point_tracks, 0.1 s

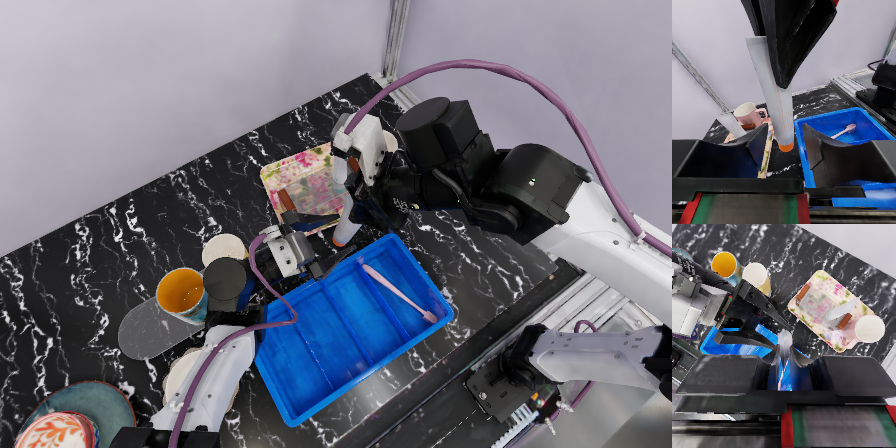R 31 -19 545, -72 2 70, 41 -80 44, 13. L 8 15 608, 89 -45 7, 46 87 -17, 56. Camera 757, 0 -42 -91
0: (428.0, 206.7, 0.461)
1: (352.4, 219.7, 0.538)
2: (360.7, 202.5, 0.552)
10: (276.3, 265.9, 0.600)
11: (351.5, 253.0, 0.602)
12: (330.5, 213.0, 0.615)

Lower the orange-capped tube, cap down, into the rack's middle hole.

0: (427.4, 203.8, 0.458)
1: (351.7, 213.5, 0.535)
2: (356.7, 202.9, 0.544)
10: (252.3, 280.0, 0.593)
11: (327.8, 263.6, 0.600)
12: (305.5, 224.7, 0.615)
